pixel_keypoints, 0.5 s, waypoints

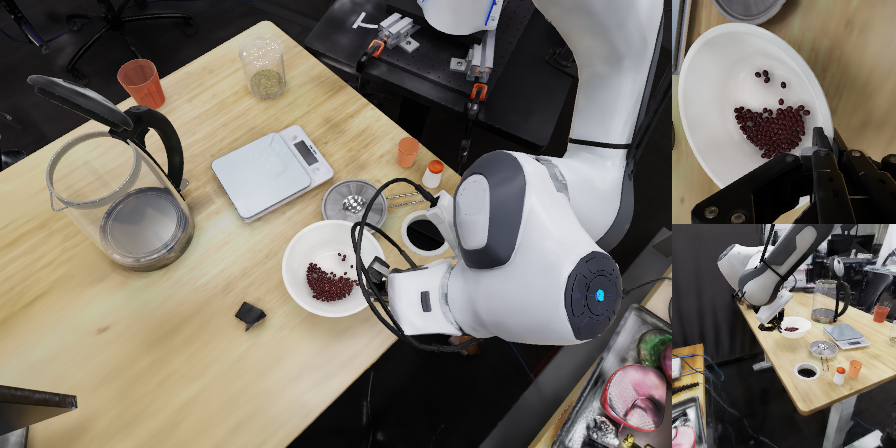R 57 103 645, -44 13 89, 70 67 25, 5. Camera 715, 0 -45 -89

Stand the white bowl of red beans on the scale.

R506405546468430540478443538
